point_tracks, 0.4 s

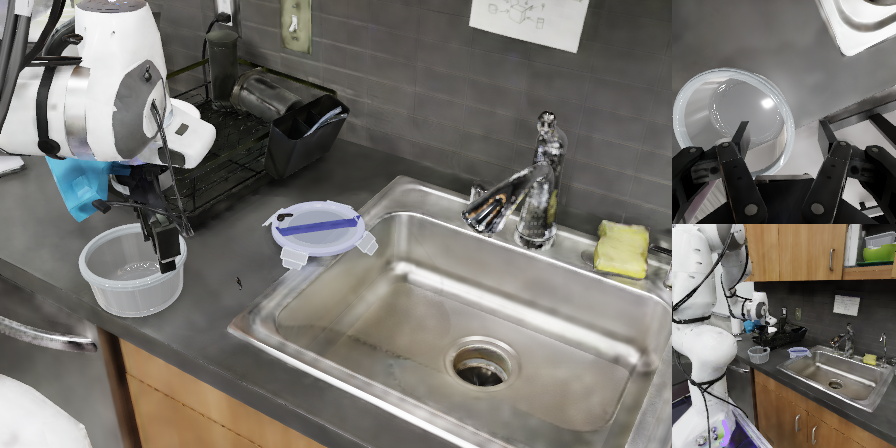R -232 35 989, -2 76 65, 47 58 -66, 65. Camera 818, 0 -83 -56
0: (145.5, 177.8, 0.911)
1: (148.7, 231.8, 1.017)
2: (169.1, 271.3, 0.961)

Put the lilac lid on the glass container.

0: (239.1, 150.5, 0.957)
1: (221.3, 212.3, 1.053)
2: (266.3, 240.9, 1.004)
